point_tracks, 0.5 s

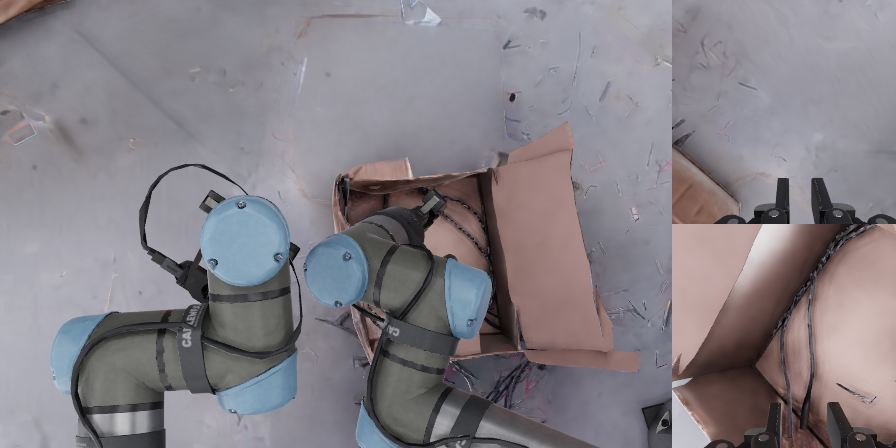R 139 -8 925, 46 -18 87, -59 67 45, 33. L -116 4 823, -14 -2 99, -82 -55 -13, 18. Camera 1062, -8 -2 -100
0: (398.0, 233.8, 0.821)
1: (439.0, 206.6, 0.913)
2: (416.1, 230.4, 0.937)
10: (250.6, 229.6, 0.704)
11: (238.4, 218.9, 0.820)
12: (261.9, 234.3, 0.825)

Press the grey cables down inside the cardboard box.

0: (422.6, 218.6, 0.781)
1: (418.2, 203.9, 0.901)
2: (386.2, 219.5, 0.898)
10: (250.6, 229.4, 0.704)
11: (238.3, 218.9, 0.820)
12: (262.0, 234.4, 0.825)
